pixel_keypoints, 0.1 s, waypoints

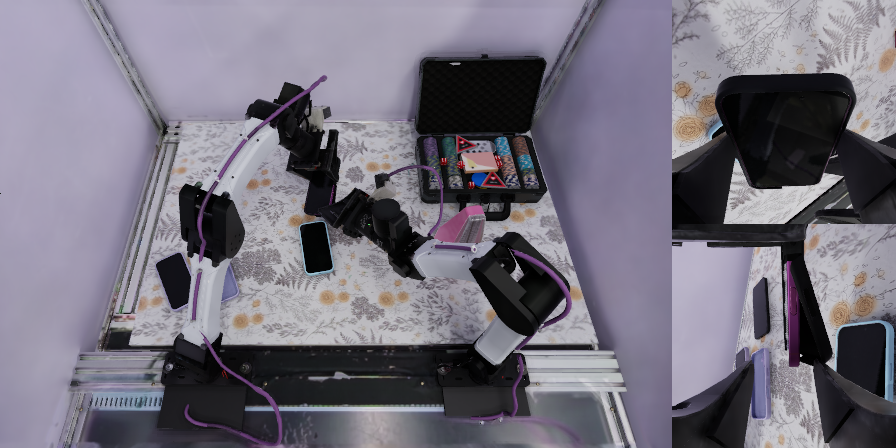R -15 -27 957, -63 -51 58, 54 25 80, 46. L -32 -122 997, 52 25 82, 83 7 -55, 75. Camera 965, -1 -50 -87

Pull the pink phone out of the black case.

R526515501482469495499481502 L458398500496427512479427489
